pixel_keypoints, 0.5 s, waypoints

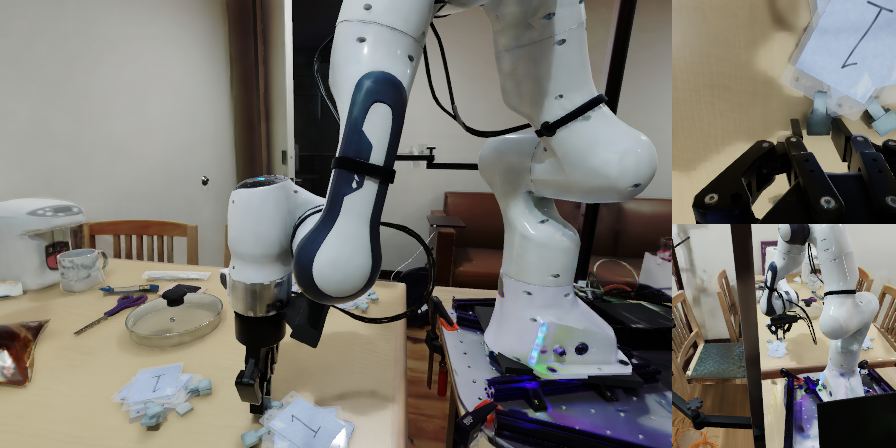R -118 273 537, -6 96 28, -12 27 -95, 33. Camera 417, 1 -97 -23

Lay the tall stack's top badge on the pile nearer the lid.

R427657497432738496421776496
